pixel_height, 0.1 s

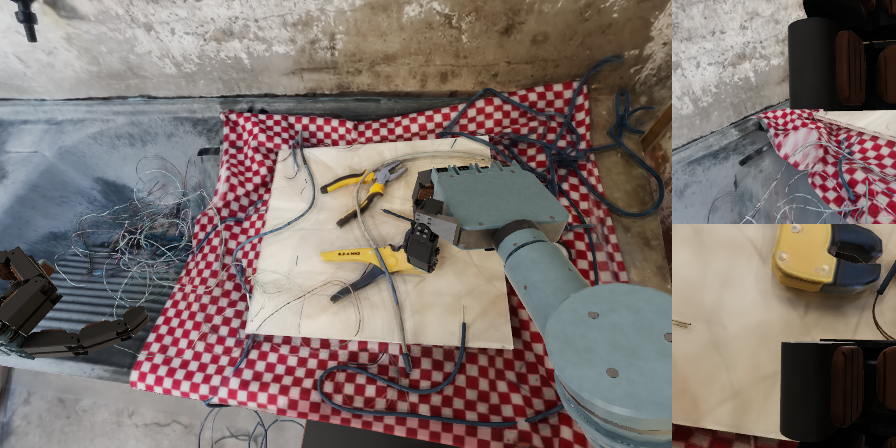R 55 453 176, -25 90 -36, -28 -42 -86, 77, tips -76 -63 116, -94 -151 119, -71 -165 115, -14 -82 62, 5 -92 53. L -421 399 138, 12 35 93, 99 2 -14, 147, tips -81 47 121, -118 210 87, -92 222 82, -12 82 61, 8 92 53. Camera 604, -14 90 42, 99 16 0

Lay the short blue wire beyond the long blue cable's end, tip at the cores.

R432242148500500500503t500500500i500500500m500500500l500500500 Ll500500500
